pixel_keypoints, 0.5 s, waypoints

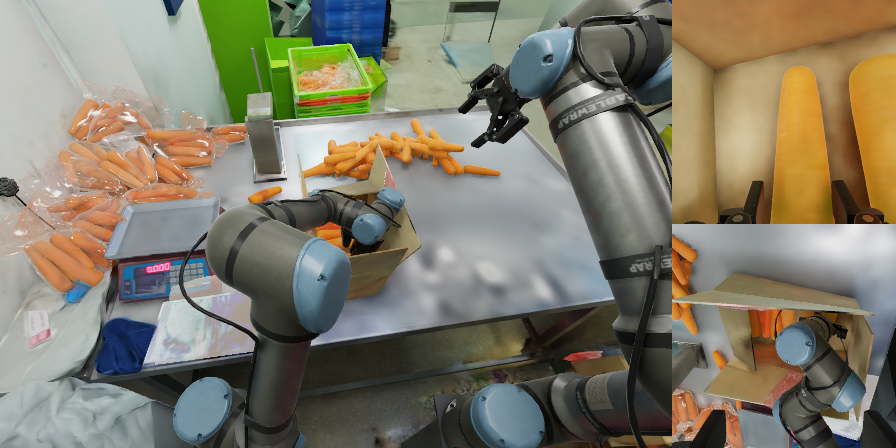R 273 -198 651, -44 43 79, 12 90 -42, 88. L 48 157 1031, -36 73 58, -8 -64 76, 48. Camera 935, -1 -64 -77

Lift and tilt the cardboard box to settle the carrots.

R682292500623332498637387502 L531496412514529417517549420
